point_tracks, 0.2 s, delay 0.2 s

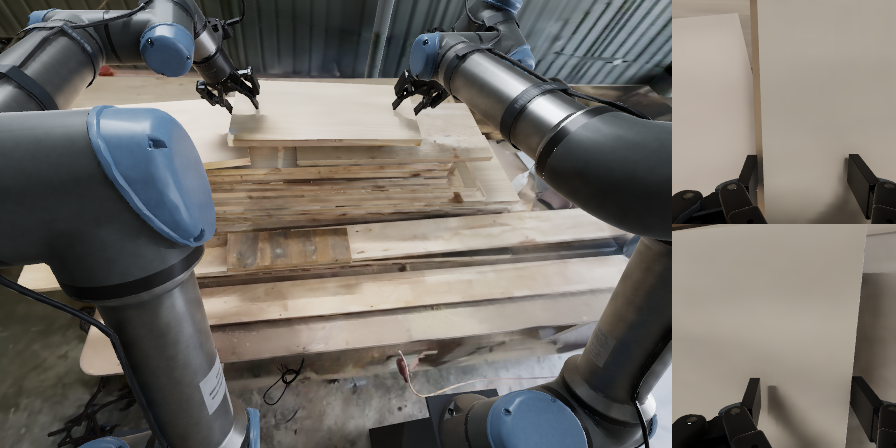R 185 -308 855, -43 39 81, 90 11 42, 62. L -232 -294 807, 23 38 90, 97 -16 -18, 62. Camera 849, 9 -56 -82
0: (435.9, 74.2, 0.758)
1: (392.4, 104.8, 0.838)
2: (417.3, 112.8, 0.873)
10: (217.0, 69.0, 0.700)
11: (259.1, 103.9, 0.800)
12: (229.1, 111.3, 0.815)

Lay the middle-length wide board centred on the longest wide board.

0: (445.2, 74.1, 0.762)
1: (400.9, 104.4, 0.841)
2: (424.9, 112.5, 0.877)
10: (233.2, 69.0, 0.703)
11: (273.2, 103.6, 0.802)
12: (243.5, 111.2, 0.818)
